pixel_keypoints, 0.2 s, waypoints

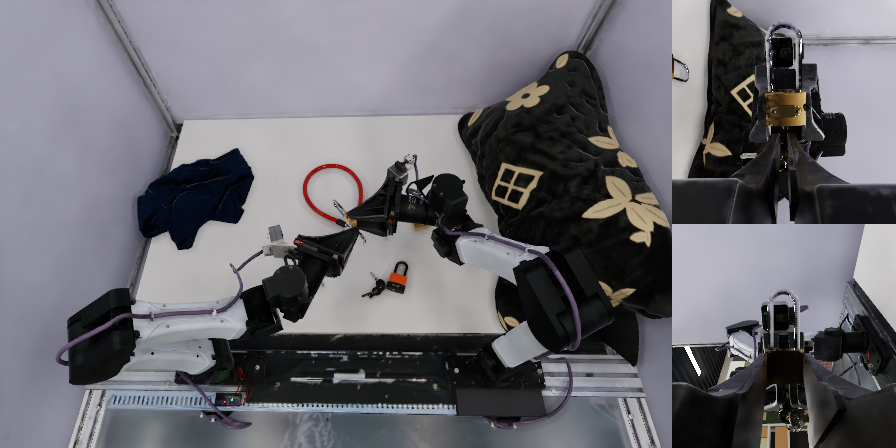R 37 -15 823, -98 -13 14, 6 52 86, 30. L 29 19 805, 42 -78 45, -2 -51 -86, 6. Camera 965, -4 -50 -87

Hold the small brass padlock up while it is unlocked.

R576500500518485516518492485 L487586503512506507512513500
